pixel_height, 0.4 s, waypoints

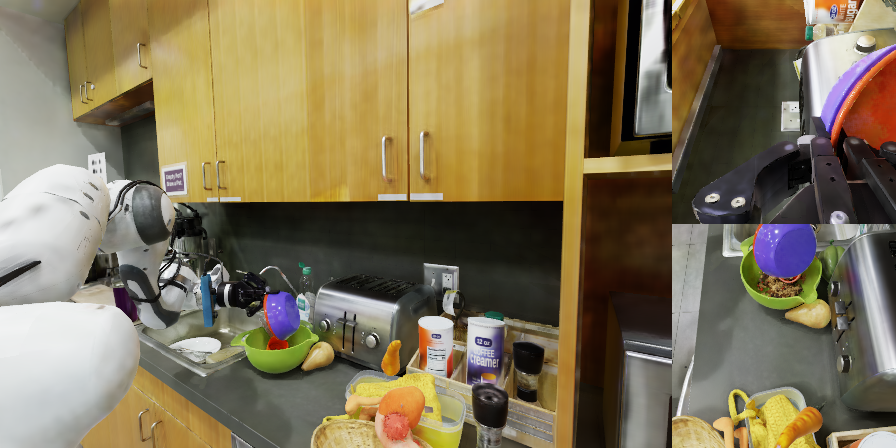R -180 278 915, 99 -3 -14, 3 100 0, 7. Camera 489, 0 9 100, 100 3 0

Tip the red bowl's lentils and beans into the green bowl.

R275294214498500498493
